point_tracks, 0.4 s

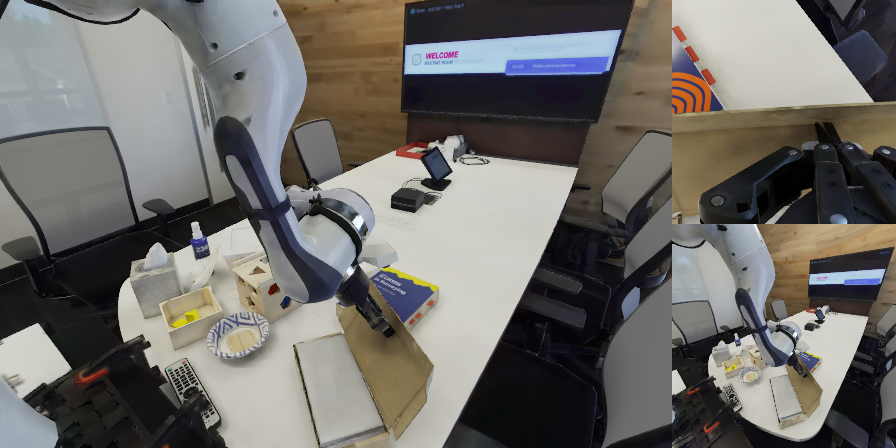R 104 211 650, 59 73 35, 22 28 -94, 0. Camera 626, -3 -90 -44
0: (353.7, 290.3, 0.607)
1: (386.2, 327.0, 0.659)
2: (390.0, 332.9, 0.640)

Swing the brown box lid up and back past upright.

0: (329.6, 273.3, 0.578)
1: (357.8, 310.0, 0.651)
2: (368.2, 328.6, 0.591)
